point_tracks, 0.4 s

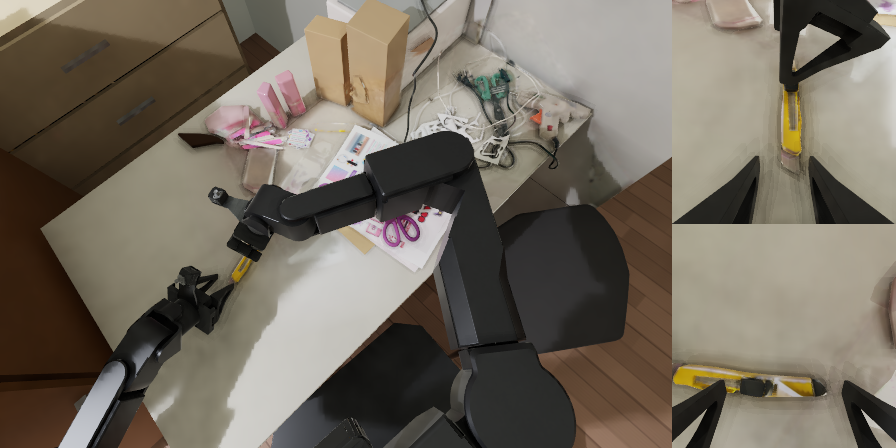R -173 16 747, -33 26 91, 41 -83 38, 91. L -236 124 718, 43 -42 80, 87 43 -24, 39. Base. Camera 722, -9 -37 -92
0: (263.6, 215.9, 0.638)
1: (242.4, 253.7, 0.726)
2: (268.1, 210.5, 0.769)
10: (175.2, 321.4, 0.622)
11: (233.0, 290.8, 0.711)
12: (210.4, 277.3, 0.725)
base: (0.000, 0.000, 0.000)

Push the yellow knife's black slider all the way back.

0: (265.1, 218.7, 0.645)
1: (242.5, 254.5, 0.733)
2: (271.1, 212.3, 0.775)
10: (175.9, 320.7, 0.621)
11: (233.7, 289.6, 0.709)
12: (211.4, 276.2, 0.723)
base: (0.000, 0.000, 0.001)
